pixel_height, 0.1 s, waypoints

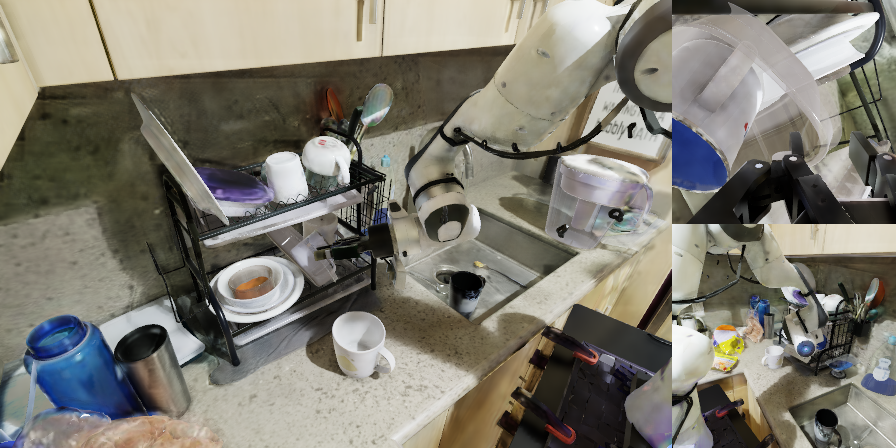R -41 453 626, -97 22 -2, -7 -40 -91, 40. Camera 791, -1 52 86, 100 1 0

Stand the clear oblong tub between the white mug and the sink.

R316255332498501498501
